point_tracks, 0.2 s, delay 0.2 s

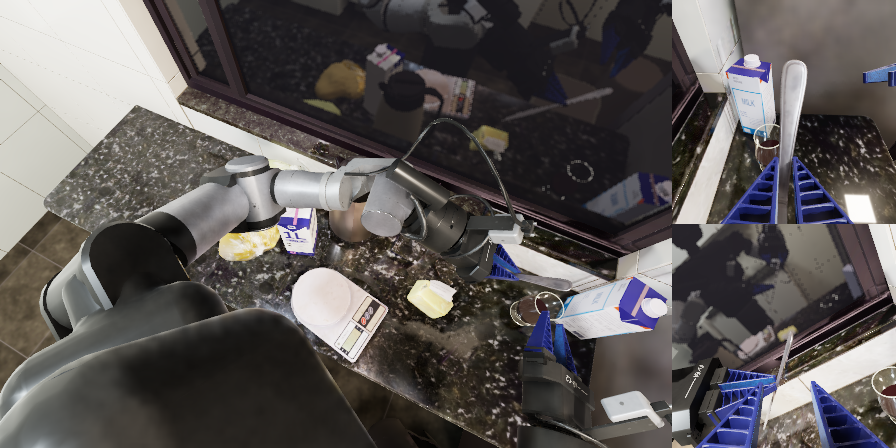R 340 155 500, 39 -77 50, 75 58 32, 41. L 324 90 581, 86 49 16, -40 83 -39, 13. Camera 837, 0 -41 -91
0: (549.9, 404.4, 0.440)
1: (543.5, 313.7, 0.490)
2: (563.9, 332.4, 0.510)
10: (462.1, 242.3, 0.562)
11: (513.0, 282.1, 0.575)
12: (516.3, 265.6, 0.588)

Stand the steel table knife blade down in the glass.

0: (558.4, 402.1, 0.429)
1: (550.7, 308.8, 0.476)
2: (569.2, 326.7, 0.499)
10: (458.5, 246.7, 0.562)
11: (518.4, 283.7, 0.557)
12: (520.9, 273.6, 0.564)
